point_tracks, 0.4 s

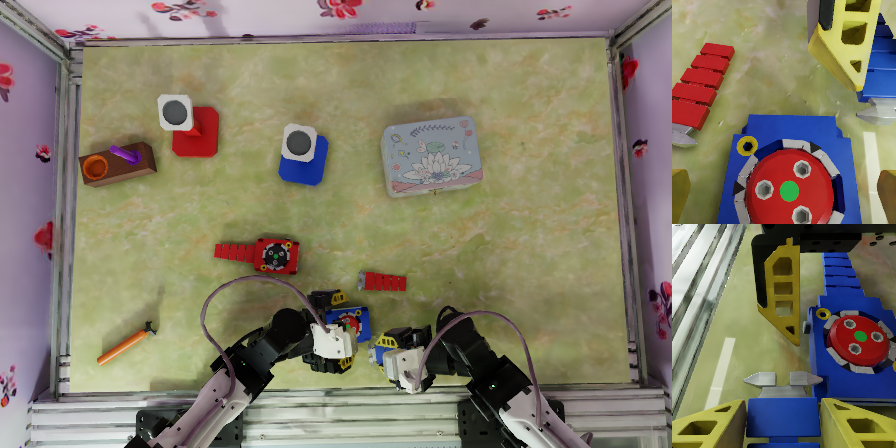R 87 245 800, -83 12 54, -12 -99 4, 35. L 23 195 816, 81 -8 58, 13 99 -6, 93. Camera 862, 0 -9 -100
0: (444.5, 357.7, 0.735)
1: (384.3, 369.2, 0.799)
2: (380.7, 339.8, 0.801)
10: (293.3, 340.5, 0.747)
11: (351.8, 355.5, 0.813)
12: (344.0, 296.5, 0.819)

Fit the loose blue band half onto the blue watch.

0: (444.5, 358.7, 0.736)
1: (383.5, 365.2, 0.800)
2: (381.2, 343.8, 0.801)
10: (295.1, 337.6, 0.753)
11: (351.4, 356.1, 0.819)
12: (345.5, 296.9, 0.829)
